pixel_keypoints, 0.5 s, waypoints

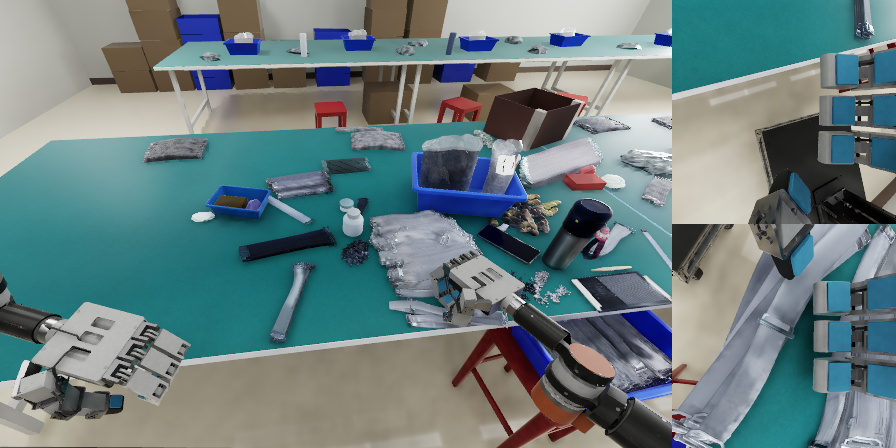R 275 212 733, -3 78 62, -12 61 -78, 12, tips -98 -71 132, -86 -92 121, -62 -108 118, -36 -124 115. L -351 307 513, 3 73 68, 95 -23 21, 19, tips -99 69 133, -89 99 125, -63 115 123, -36 126 115. Base. Head 0 41. Camera 652, 1 -75 -66

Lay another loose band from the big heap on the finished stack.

R622577500607620494610630507t500497497i505507493m511520474r510520474 L263721500316752501288766499t500501499i500500500m500500500r500500500 B500500500
